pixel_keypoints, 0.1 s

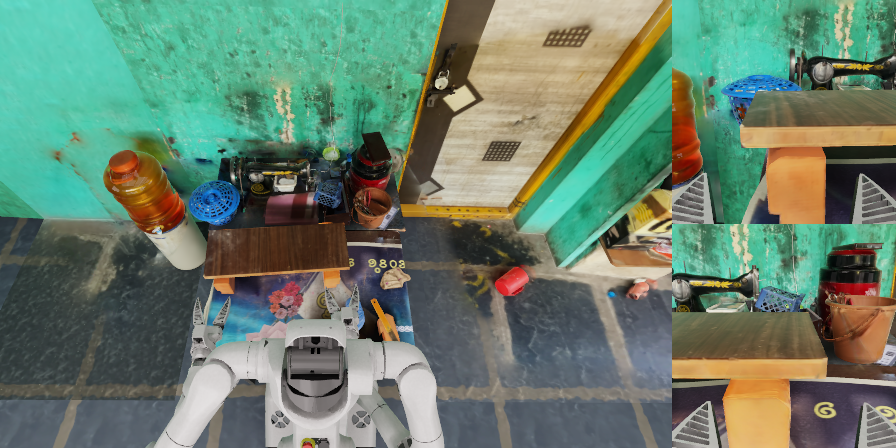R 20 258 1454, -10 -68 72, 99 -6 8, 109. L -478 300 1423, -5 -74 67, 100 -2 5, 107. Camera 1507, 3 -51 -86

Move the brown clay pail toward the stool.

R518634484496598489531595489 L367668474391622476354624476
